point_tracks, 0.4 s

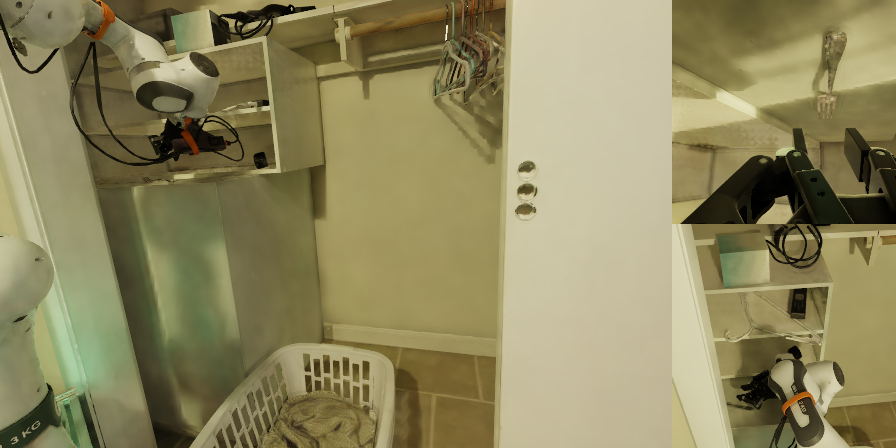R -487 -195 953, -59 45 67, -64 25 -73, 33. Camera 859, -8 -97 -22
0: (180.2, 130.4, 0.872)
1: (178.0, 156.0, 0.972)
2: (159.5, 157.8, 0.933)

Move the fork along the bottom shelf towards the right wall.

0: (179.8, 134.0, 0.873)
1: (176.9, 161.1, 0.970)
2: (158.5, 162.5, 0.930)
